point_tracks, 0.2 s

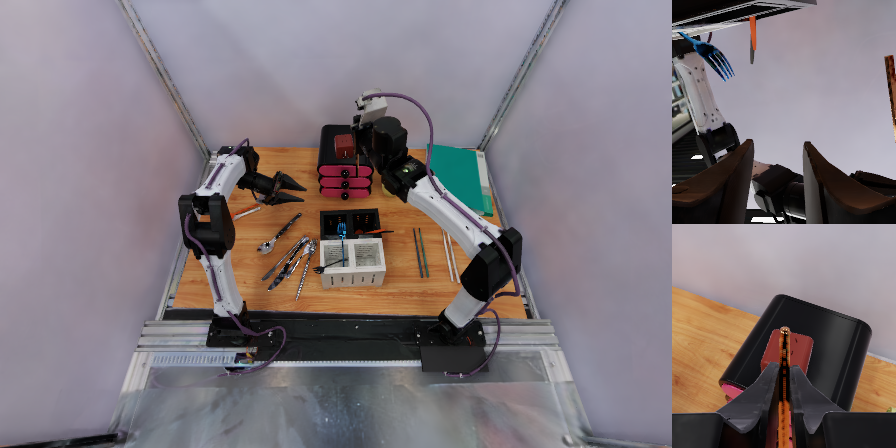R 54 -254 810, -36 -75 56, 93 -34 15, 5. L -105 -87 905, 88 33 35, 23 -93 29, 29. Camera 943, -2 -52 -86
0: (375.5, 157.3, 0.742)
1: (351.9, 130.8, 0.808)
2: (360.4, 128.2, 0.812)
10: (262.6, 180.0, 0.863)
11: (303.2, 187.8, 0.913)
12: (299.0, 202.6, 0.898)

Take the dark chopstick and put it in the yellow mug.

0: (385.0, 149.7, 0.752)
1: (359.6, 126.0, 0.820)
2: (366.2, 123.7, 0.824)
10: (257.1, 178.8, 0.844)
11: (298.2, 186.8, 0.900)
12: (293.4, 202.3, 0.890)
